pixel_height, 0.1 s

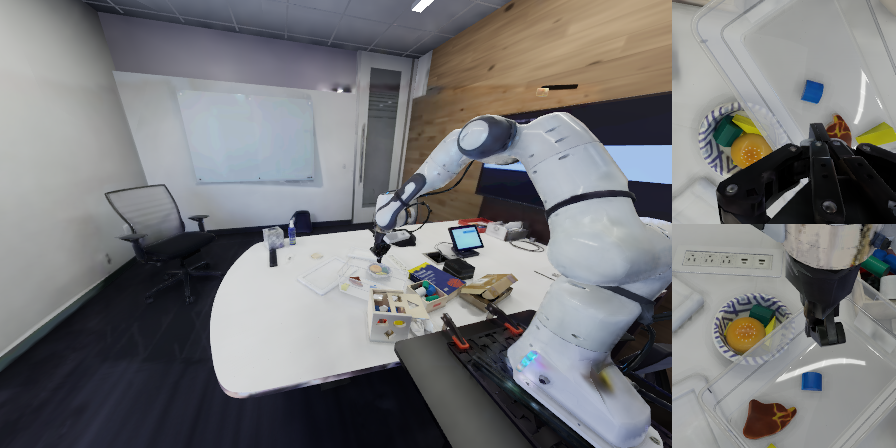R 232 531 870, 0 100 -3, -86 -2 -52, 0. Camera 700, 1 36 93, 100 -2 0

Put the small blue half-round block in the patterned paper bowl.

R376265140503507500540
